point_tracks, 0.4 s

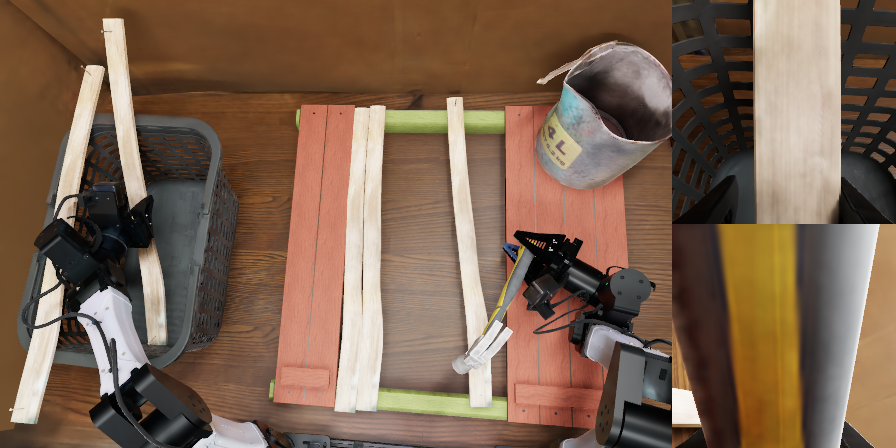R 312 33 952, -82 -52 25, 18 -64 -75, 35. L -376 -42 1029, 13 -70 70, 99 2 -16, 46. Camera 1128, -13 -26 -96
0: (579.8, 280.4, 0.923)
1: (509.0, 252.4, 0.973)
2: (522.5, 232.9, 0.931)
10: (109.0, 248.5, 0.945)
11: (152.2, 202.0, 1.024)
12: (119.6, 201.4, 1.034)

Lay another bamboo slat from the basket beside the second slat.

0: (579.8, 280.4, 0.922)
1: (513.2, 246.3, 0.960)
2: (518.0, 239.3, 0.945)
10: (111.0, 246.4, 0.945)
11: (151.9, 199.9, 1.025)
12: (122.7, 199.6, 1.034)
